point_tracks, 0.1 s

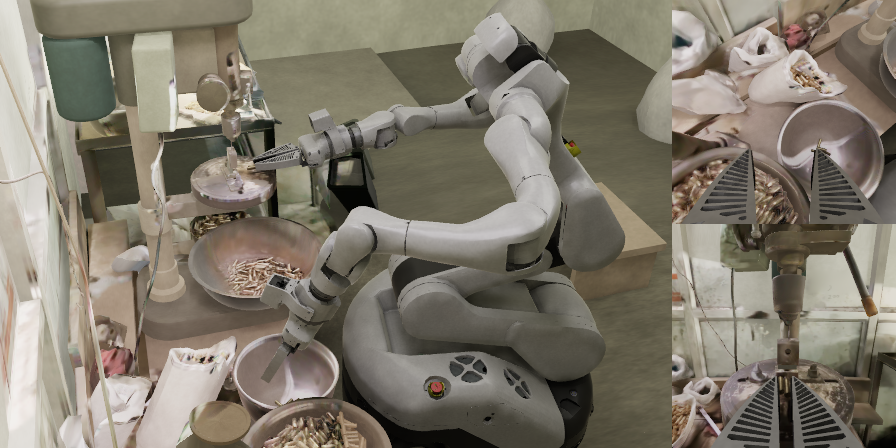R -193 -154 2030, -94 28 -17, -30 -54 78, 15. L -124 283 1643, -40 67 62, 33 -53 78, 78. Camera 1433, 0 -83 -56
0: (304.8, 150.7, 2.050)
1: (261.4, 166.6, 2.016)
2: (258.2, 159.9, 2.043)
10: (297.7, 327.4, 1.569)
11: (284.9, 346.3, 1.682)
12: (266.3, 378.2, 1.605)

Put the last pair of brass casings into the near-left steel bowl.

0: (307.0, 148.1, 2.049)
1: (263.4, 163.6, 2.016)
2: (260.6, 157.8, 2.041)
10: (297.6, 327.3, 1.569)
11: (285.2, 346.0, 1.683)
12: (266.2, 378.5, 1.604)
